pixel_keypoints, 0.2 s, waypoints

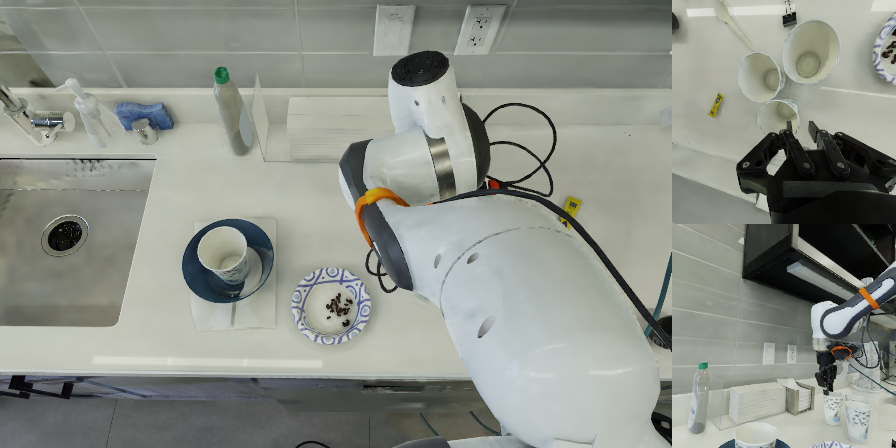R 181 -37 820, 24 44 86, -97 19 18, 32. Camera 852, -1 -45 -89

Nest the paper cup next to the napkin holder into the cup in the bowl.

R592438547608480543585487542
